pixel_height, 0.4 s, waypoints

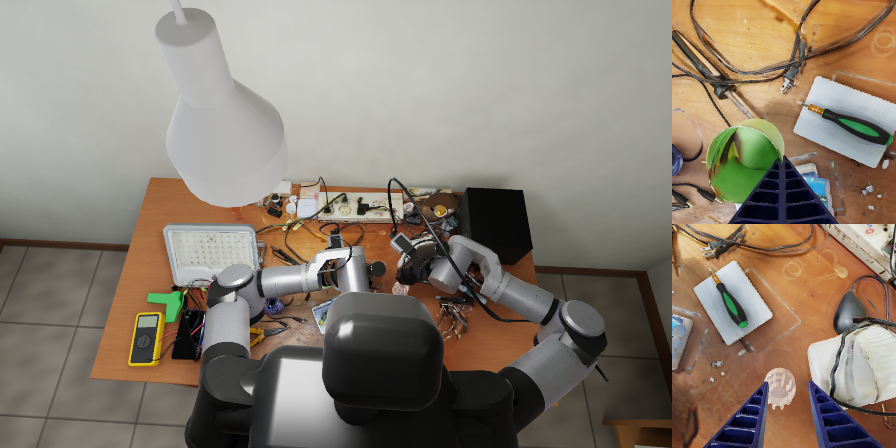R 196 1111 400, -29 90 32, 73 -1 68, 35. L -4 1140 386, -16 93 33, 98 11 16, 2. Camera 1246, 0 90 44, 100 0 0

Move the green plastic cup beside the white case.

R404269136500501501501 L338281093500500500498
